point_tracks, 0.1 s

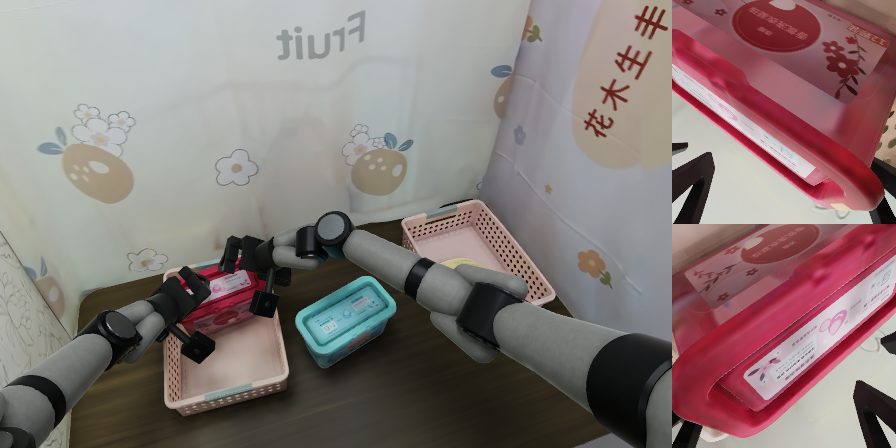R -185 94 877, -65 35 67, -76 -29 -58, 90. L -280 138 840, 14 -8 99, -71 68 16, 90. Camera 831, 0 -67 -75
0: (276.7, 253.0, 0.796)
1: (266.3, 277.6, 0.909)
2: (217.4, 264.8, 0.845)
10: (154.0, 314.7, 0.721)
11: (169.4, 315.4, 0.848)
12: (207.7, 277.4, 0.831)

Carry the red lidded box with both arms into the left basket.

0: (276.1, 252.3, 0.793)
1: (264.0, 278.1, 0.903)
2: (215.3, 264.6, 0.838)
10: (153.9, 315.1, 0.722)
11: (170.3, 314.9, 0.850)
12: (208.1, 277.4, 0.831)
